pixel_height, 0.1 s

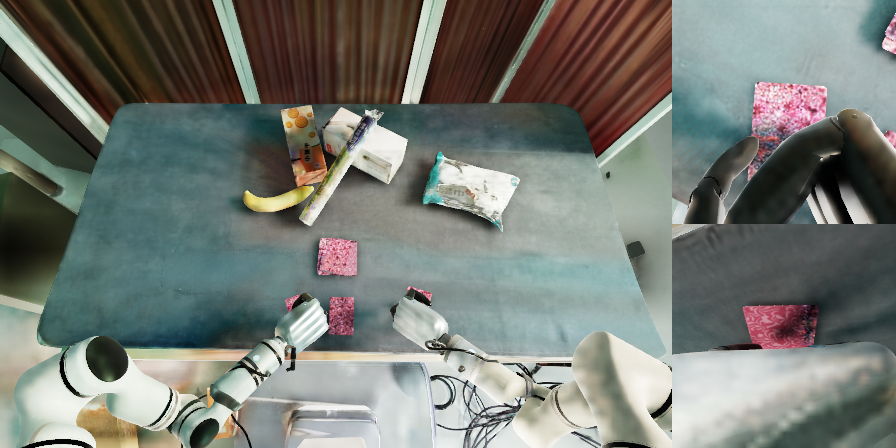R 166 838 174, 16 91 39, -94 2 34, 36, tips -21 93 128, -32 123 142, -30 81 87, -46 85 74, -65 86 72. L -101 841 159, -20 91 37, 92 4 40, 35, tips 4 93 130, 19 124 144, 23 83 92, 38 90 76, 56 92 67. Camera 854, -2 91 42, 100 2 0

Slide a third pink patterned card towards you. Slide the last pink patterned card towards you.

R416304007500500500497t500500501i500501500 L299311006500500501497t500500500i500500500
